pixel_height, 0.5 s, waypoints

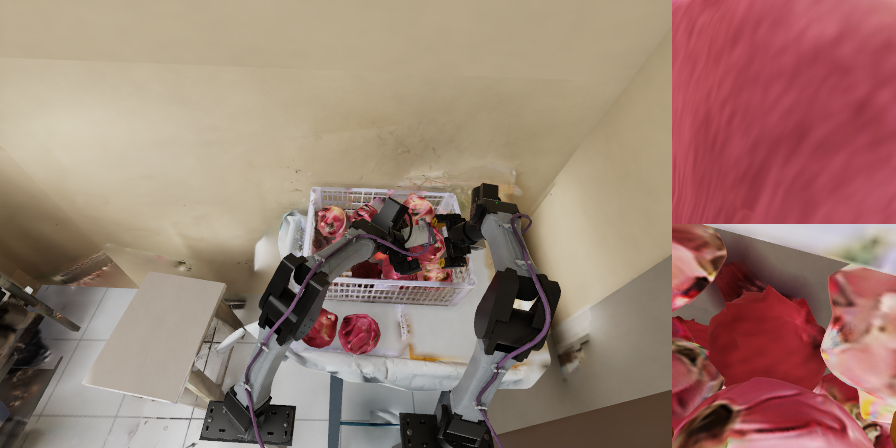R 308 738 518, -31 90 32, 9 36 -93, 92. L 233 747 508, 69 68 25, 16 19 -97, 93. Camera 885, 2 78 62, 100 -2 0

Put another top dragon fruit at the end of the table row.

R437241187496495522495 L419243183504501496495
